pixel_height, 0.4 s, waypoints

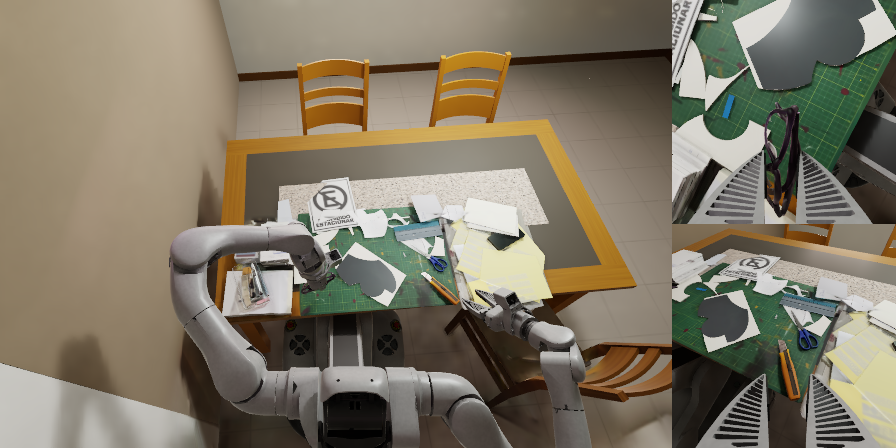R 446 1186 445, -32 70 64, 87 -4 49, 47. L -60 1259 529, 4 98 18, 51 13 -85, 36. Camera 1359, 0 85 52, 100 0 0

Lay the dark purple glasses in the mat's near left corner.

R470301088483478494501 L322293034500502500496
